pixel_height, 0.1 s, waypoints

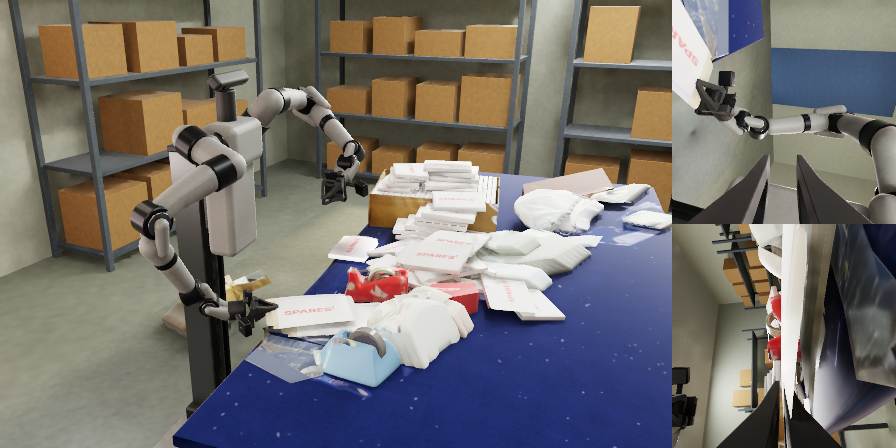R -180 842 1591, 98 0 18, -2 99 10, 2. L -35 576 1796, -41 26 -87, -12 -96 -24, 17. Camera 891, 0 34 94, 100 0 0

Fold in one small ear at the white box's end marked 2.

R277293099502464491498 L325200315500500499501
